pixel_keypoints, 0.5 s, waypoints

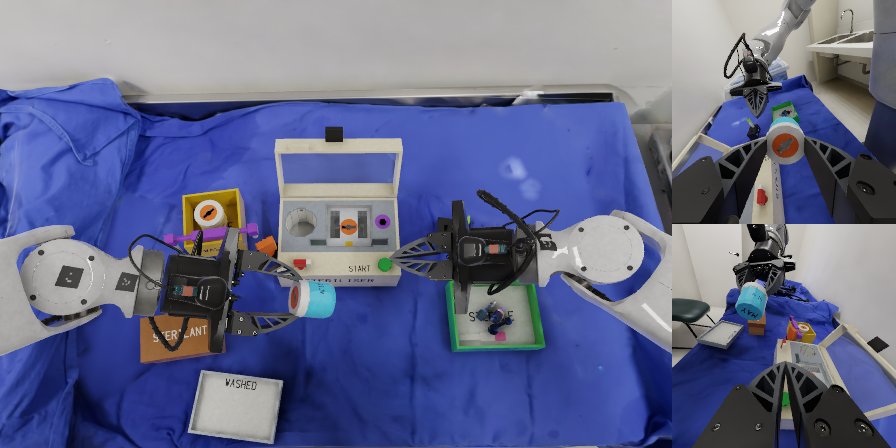R 90 49 692, -92 5 39, 1 -99 17, 0. L -55 94 632, 91 15 38, -13 99 -9, 49. Camera 825, 0 -37 -93

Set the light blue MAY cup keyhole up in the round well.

R651548500 L378484514425564580439550566
